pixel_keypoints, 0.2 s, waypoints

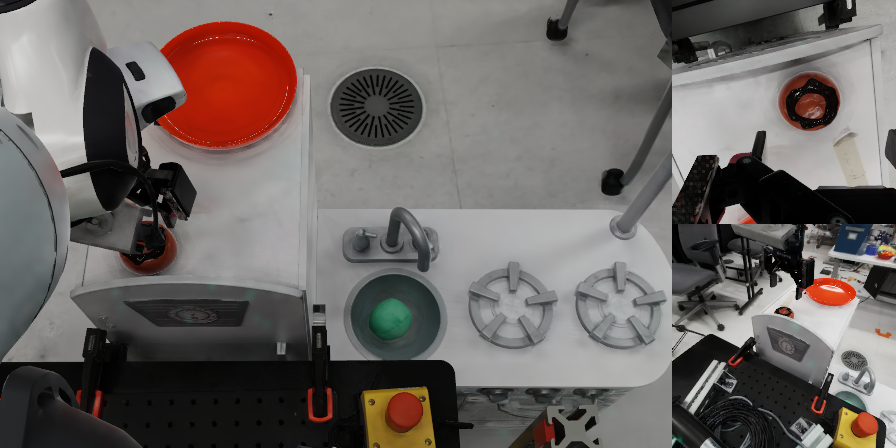R -212 -12 811, 0 42 91, -98 -19 8, 88. Camera 808, 0 -43 -90

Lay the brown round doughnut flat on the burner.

R277433548353526542258498541
